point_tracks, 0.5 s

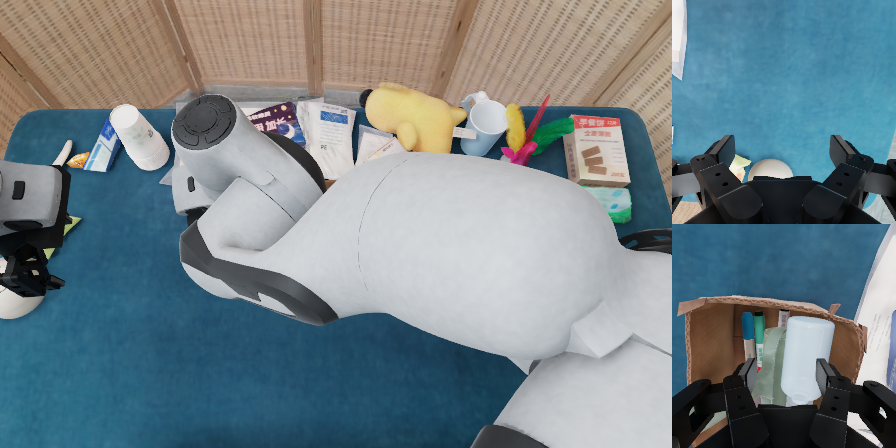R -128 -8 782, 2 29 96, -19 -94 29, 54. L -385 38 642, -1 36 93, 10 93 -36, 85. Camera 872, 1 -36 -93
0: (245.8, 193.8, 0.667)
1: (263.6, 239.6, 0.771)
2: (257.3, 199.1, 0.793)
10: (2.9, 219.2, 0.530)
11: (55.0, 288.2, 0.623)
12: (64.2, 216.8, 0.661)

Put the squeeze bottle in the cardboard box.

0: (234.3, 159.6, 0.577)
1: (256.3, 217.6, 0.680)
2: (249.0, 170.8, 0.702)
10: (2.9, 219.1, 0.530)
11: (55.0, 288.3, 0.623)
12: (64.1, 216.7, 0.660)
